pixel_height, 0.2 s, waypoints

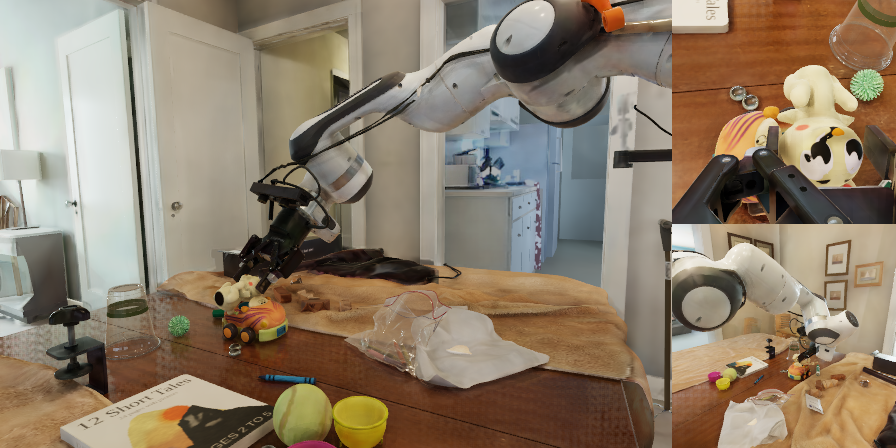R -171 193 746, -54 68 -50, -76 -12 64, 66. Camera 283, 0 11 99, 100 3 0

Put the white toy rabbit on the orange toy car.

R250283091500500500502
